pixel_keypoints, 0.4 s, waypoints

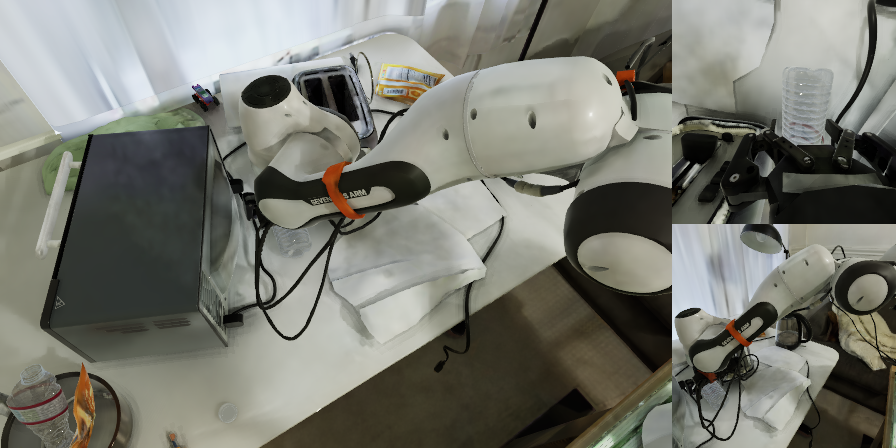R -104 -15 881, -3 48 87, -94 30 -19, 81. Camera 768, 1 -53 -85

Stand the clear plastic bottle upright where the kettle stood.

R445438500460483494439494506
